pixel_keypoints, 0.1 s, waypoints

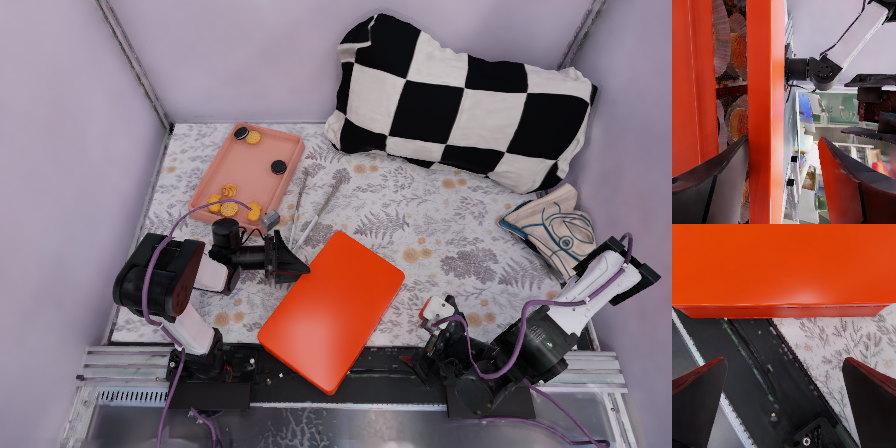R 152 220 774, -72 -18 67, 57 -72 41, 89. L -74 108 936, 99 -2 16, 14 -42 -90, 49. Camera 971, -2 -50 -86

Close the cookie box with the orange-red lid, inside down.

R616700556551708562578637561 L416573500470562497467577504
